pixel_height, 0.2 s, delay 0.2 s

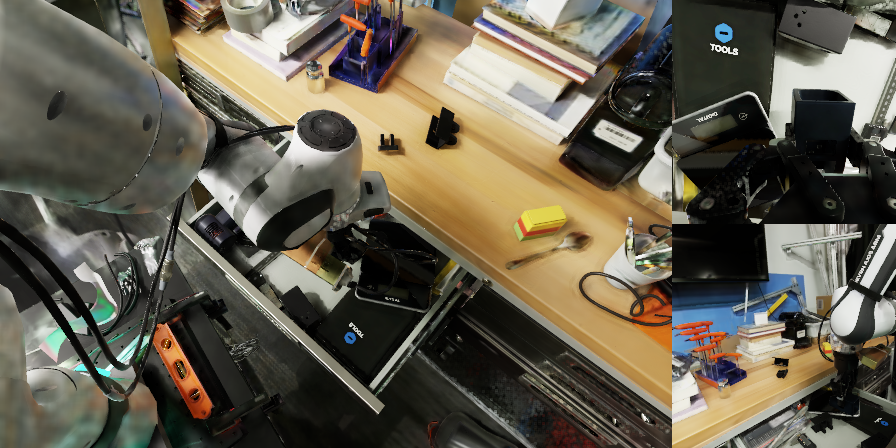R -20 722 325, -1 100 0, -82 -1 57, 46. Camera 1052, -1 88 47, 100 2 0

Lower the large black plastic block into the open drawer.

R325278242500504499460
